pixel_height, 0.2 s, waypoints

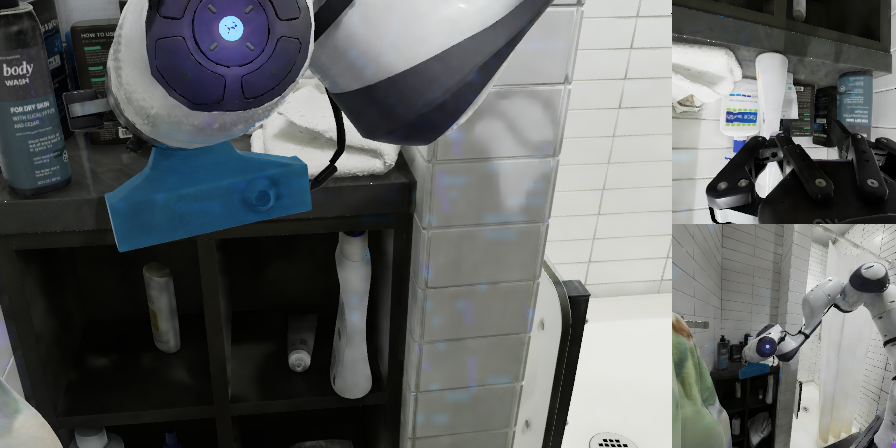R -160 203 593, -33 39 86, -93 3 -37, 52. Camera 599, 0 47 88, 100 0 0

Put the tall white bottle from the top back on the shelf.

R178105402503513504499
